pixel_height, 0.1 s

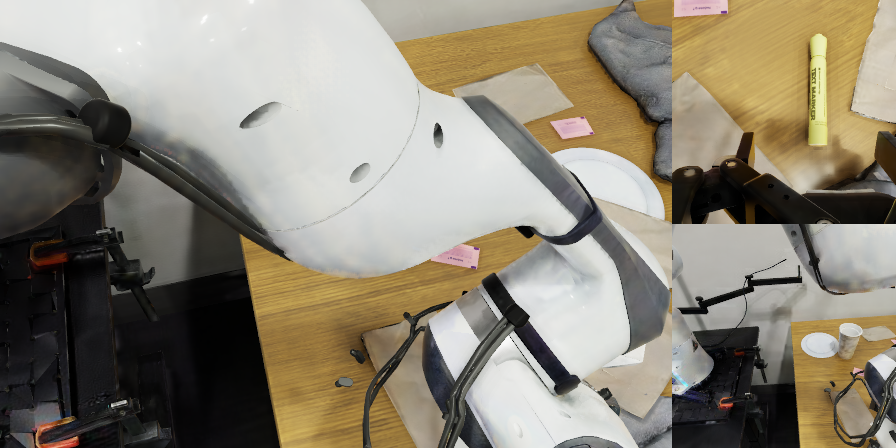R 215 743 279, 17 83 53, 95 0 -30, 88. Camera 814, 0 84 54, 100 0 0

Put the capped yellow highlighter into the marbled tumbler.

R545383066501506500500
